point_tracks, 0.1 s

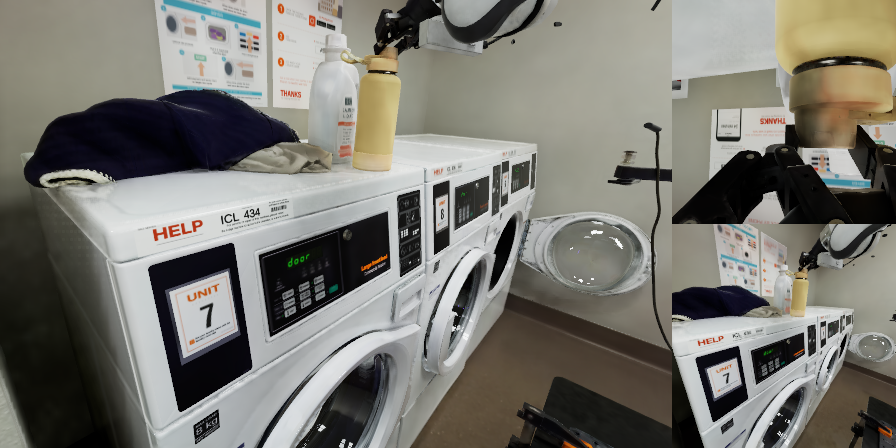R 110 -376 704, -43 13 89, -89 11 -45, 40. Camera 136, 6 -94 -34
0: (424.7, 10.0, 0.597)
1: (398.1, 51.5, 0.717)
2: (375.6, 47.9, 0.690)

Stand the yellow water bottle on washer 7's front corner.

0: (423.6, 12.1, 0.600)
1: (390.2, 52.5, 0.711)
2: (382.5, 51.3, 0.702)
